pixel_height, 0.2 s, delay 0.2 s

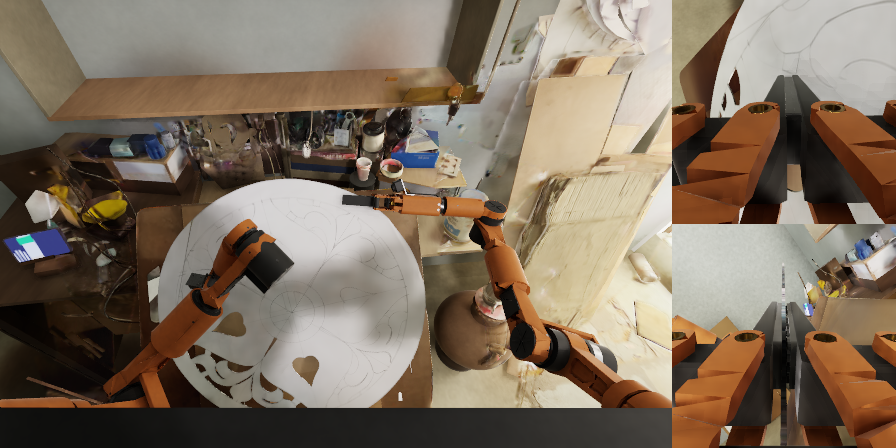R 32 492 507, -100 -5 3, -1 64 77, 2. L -285 661 336, -45 89 8, 17 -1 99, 0. Base. Camera 800, 1 75 66, 100 -1 0

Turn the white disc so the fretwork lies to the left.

R360204293498510509498 L210292143499500496500 B500500500
